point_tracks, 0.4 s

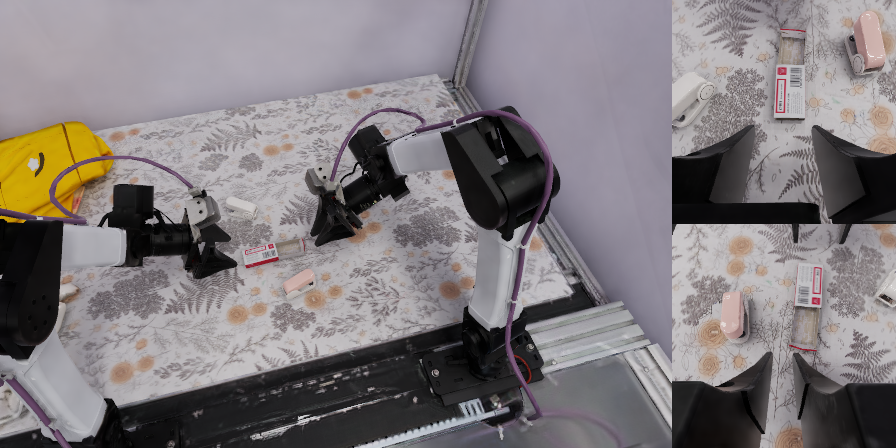R -36 22 879, -83 54 15, -40 -76 52, 22. L -208 48 882, 85 -1 53, 34 78 -52, 56. Camera 795, 0 -58 -81
0: (369.6, 201.5, 0.862)
1: (321.2, 243.8, 0.868)
2: (313.1, 227.1, 0.890)
10: (163.2, 251.5, 0.818)
11: (232.6, 265.3, 0.862)
12: (224.2, 233.2, 0.902)

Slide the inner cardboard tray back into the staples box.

0: (370.0, 200.7, 0.886)
1: (319.3, 235.0, 0.901)
2: (316.2, 227.2, 0.912)
10: (164.2, 254.2, 0.821)
11: (233.3, 269.5, 0.860)
12: (226.3, 238.1, 0.903)
